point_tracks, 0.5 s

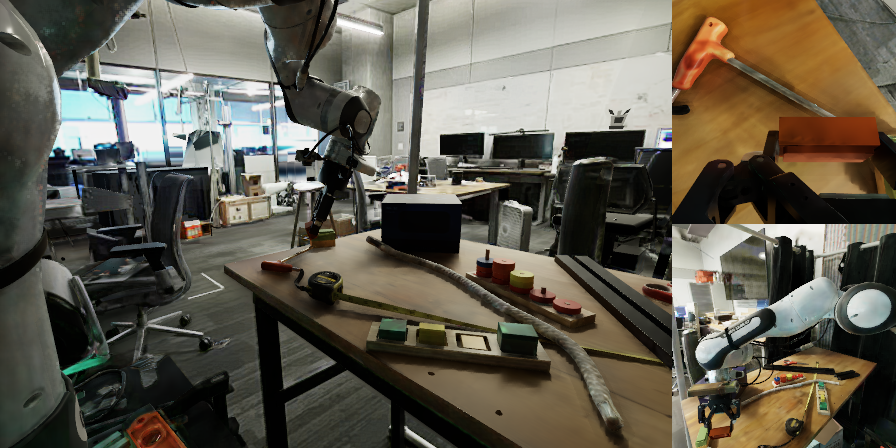R -57 13 863, -39 91 14, -9 -19 98, 64. Camera 259, -2 -98 -21
0: (331.9, 183.9, 0.846)
1: (313.3, 232.9, 0.822)
2: (312.5, 225.8, 0.904)

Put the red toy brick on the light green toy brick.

0: (322.0, 175.0, 0.864)
1: (319.0, 224.6, 0.861)
2: (312.2, 221.6, 0.899)
